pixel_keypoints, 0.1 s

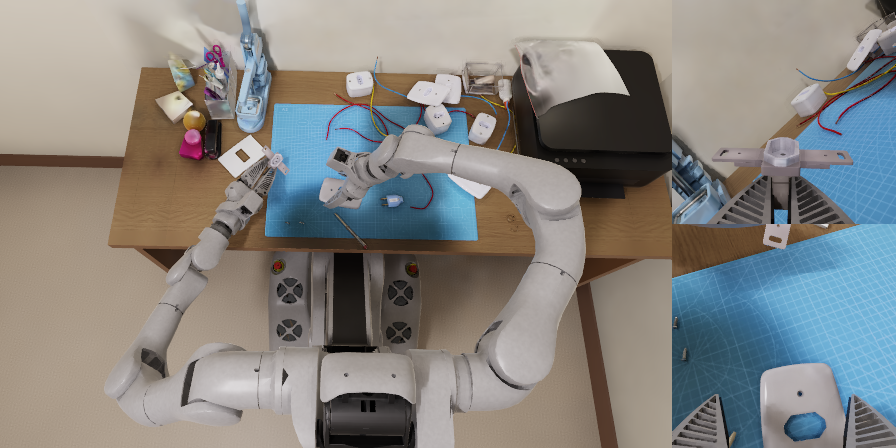R -2 -98 1296, -40 14 91, 37 -88 30, 95. L -182 -175 1300, 45 -77 45, 67 63 40, 12. Camera 1252, 2 -34 -94

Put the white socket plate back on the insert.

R518425503495473502509416505 L413454500439411498434404502
